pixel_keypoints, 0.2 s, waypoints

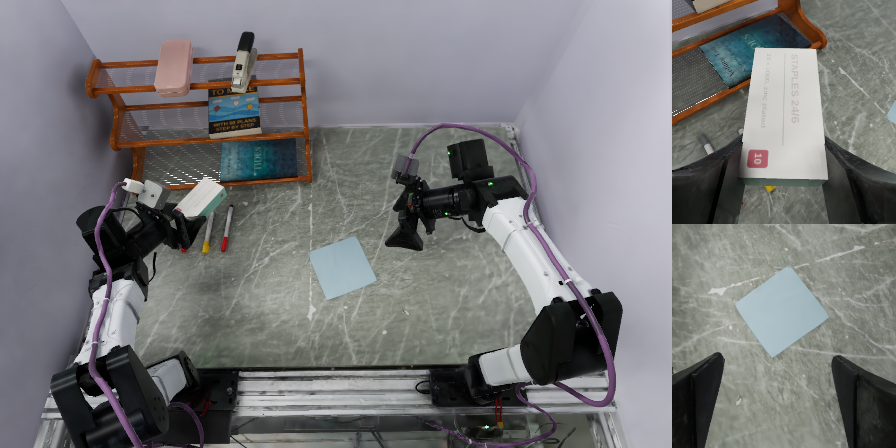R 119 -3 850, -84 13 53, 23 -80 56, 84. L -312 -23 885, 50 -62 60, 86 44 -26, 54. Camera 952, 1 -50 -86

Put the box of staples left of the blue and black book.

R632493491569521520587473511 L299526504337467519323463502
